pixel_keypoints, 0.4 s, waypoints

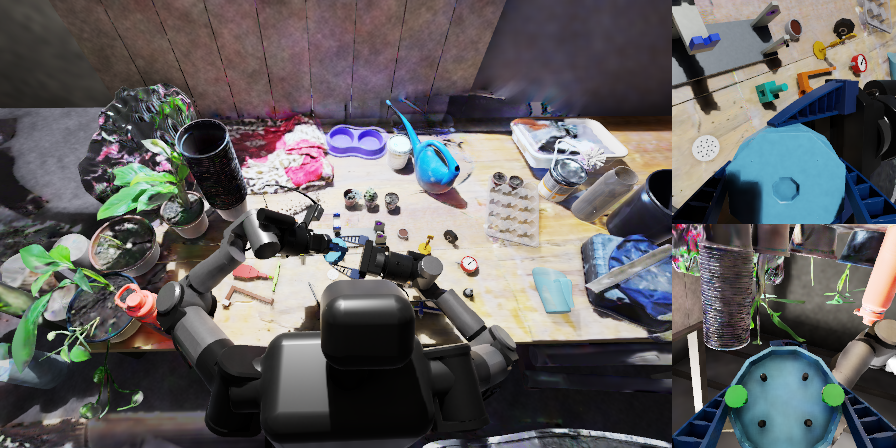R 1 83 1061, -97 -26 1, -25 91 -34, 78. L -3 79 1060, 66 18 73, 75 -5 -66, 78. Camera 1154, 1 -51 -86

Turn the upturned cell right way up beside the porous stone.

R539556500502528494498554507 L470531500513539496486539504
